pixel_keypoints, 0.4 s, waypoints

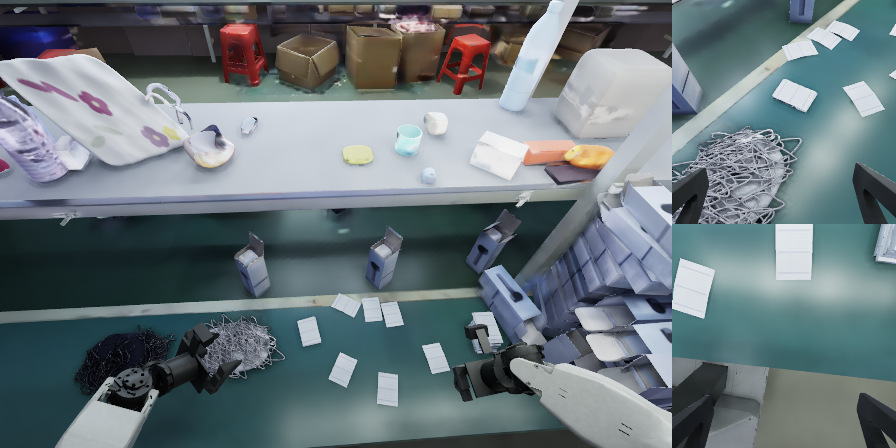R 317 354 754, -6 51 86, 98 -12 14, 89. L -259 296 780, 56 -6 82, 71 54 -45, 89. Base. Camera 1024, 2 -66 -75

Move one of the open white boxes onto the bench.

R664723500615739499661725501 L342720500 B521500496
